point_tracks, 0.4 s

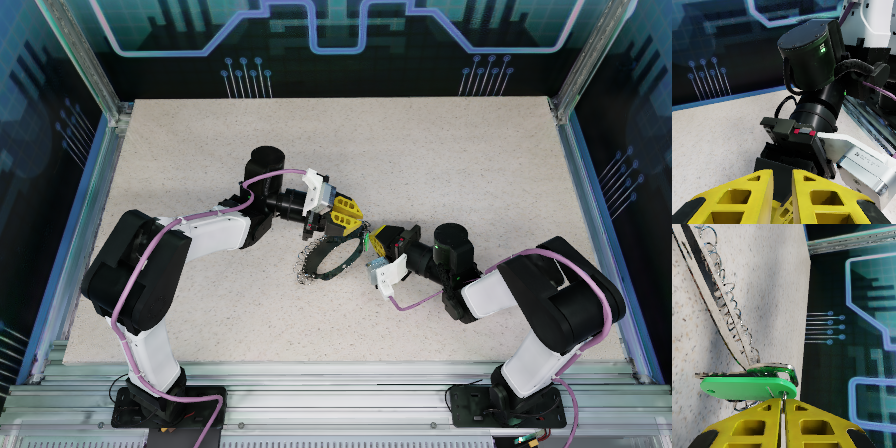R 78 24 973, -76 -37 54, -13 -72 -68, 3. L 37 -9 876, 98 21 1, -18 90 -39, 12. Camera 953, -1 -50 -86
0: (426.4, 261.1, 0.908)
1: (375.5, 240.2, 0.980)
2: (374.6, 232.1, 0.965)
10: (291.1, 205.4, 0.874)
11: (354.9, 227.2, 0.870)
12: (357.9, 211.3, 0.882)

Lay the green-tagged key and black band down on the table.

0: (427.3, 255.8, 0.892)
1: (374.5, 231.0, 0.956)
2: (374.1, 224.3, 0.941)
10: (280.2, 204.6, 0.892)
11: (343.6, 223.0, 0.896)
12: (345.3, 207.4, 0.910)
